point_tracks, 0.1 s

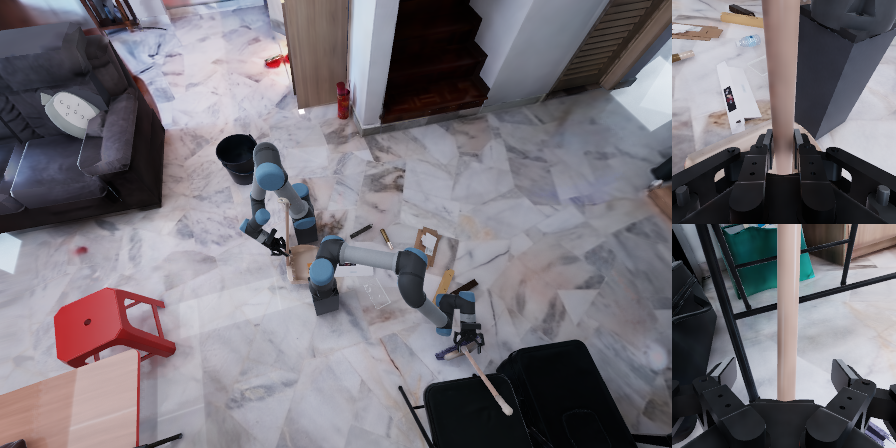R 682 656 1589, -1 99 -10, -98 1 20, 85. L -284 166 1797, 75 56 34, -33 77 -54, 17. Camera 1918, 0 -51 -86
0: (468.2, 327.9, 1.601)
1: (480.0, 352.7, 1.578)
2: (458.2, 351.2, 1.599)
10: (269.9, 241.5, 1.756)
11: (285.7, 255.3, 1.787)
12: (288.3, 250.1, 1.807)

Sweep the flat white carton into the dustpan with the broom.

0: (467.8, 330.7, 1.603)
1: (479.5, 355.4, 1.581)
2: (457.8, 354.0, 1.602)
10: (269.9, 241.5, 1.756)
11: (286.3, 254.2, 1.791)
12: (287.7, 251.3, 1.802)
